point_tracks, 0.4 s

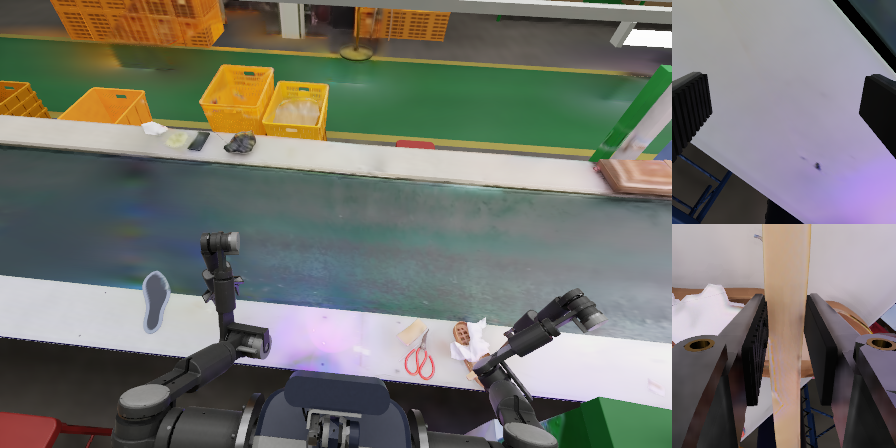R 593 440 1163, -20 71 68, 49 67 -56, 19. L -397 276 1224, -6 66 74, 80 -41 43, 75. Camera 1301, 2 -64 -77
0: (527.2, 333.7, 1.082)
1: (502.5, 345.6, 1.174)
2: (511.3, 355.6, 1.152)
10: (220.8, 281.8, 1.134)
11: (239.3, 292.9, 1.244)
12: (214.9, 306.2, 1.203)

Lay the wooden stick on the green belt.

0: (530.3, 329.0, 1.093)
1: (505.9, 341.1, 1.185)
2: (513.5, 350.6, 1.163)
10: (220.9, 282.5, 1.134)
11: (239.5, 293.5, 1.244)
12: (215.0, 306.8, 1.203)
